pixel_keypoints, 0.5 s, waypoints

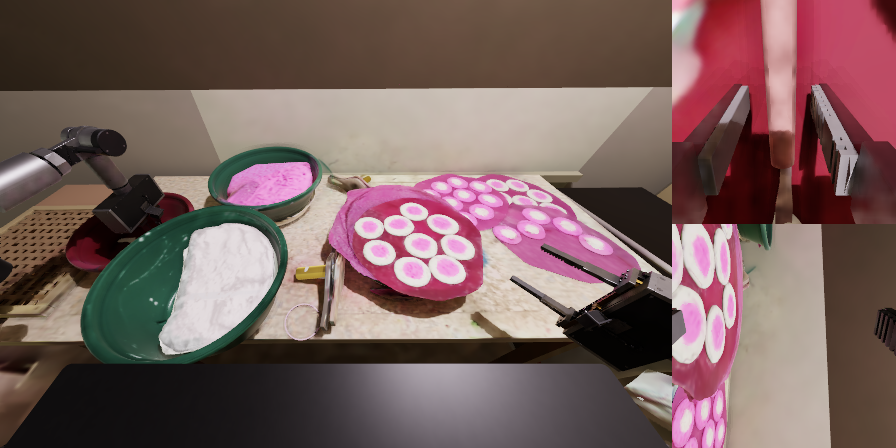R 366 80 405, -62 -54 57, -1 -72 -69, 91. L -549 35 687, 1 71 71, 0 71 -71, 29. Base. Head 0 45. Camera 537, 0 -70 -71

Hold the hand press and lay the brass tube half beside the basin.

R783640500678589504717534495 L292460457311524441327493482 B500500500
